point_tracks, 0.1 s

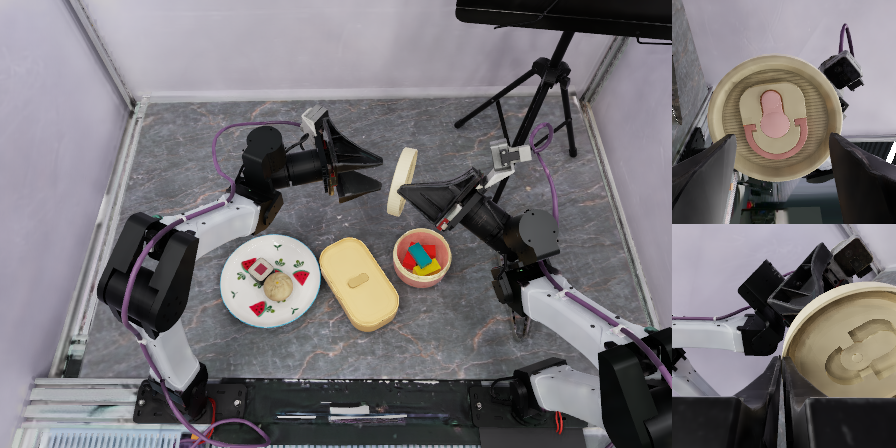R 114 -57 797, -78 -62 4, 26 -27 93, 3. L 67 -90 861, 98 -20 7, -4 -49 -87, 66. Camera 969, -3 -49 -87
0: (468.8, 235.3, 0.793)
1: (407.6, 189.5, 0.786)
2: (409.4, 186.4, 0.808)
10: (305.9, 184.5, 0.853)
11: (375.8, 155.5, 0.824)
12: (374.4, 185.2, 0.899)

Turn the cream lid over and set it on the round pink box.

0: (468.8, 235.3, 0.793)
1: (407.7, 189.2, 0.787)
2: (409.3, 186.7, 0.806)
10: (307.3, 185.8, 0.853)
11: (377.6, 157.2, 0.825)
12: (375.7, 188.2, 0.899)
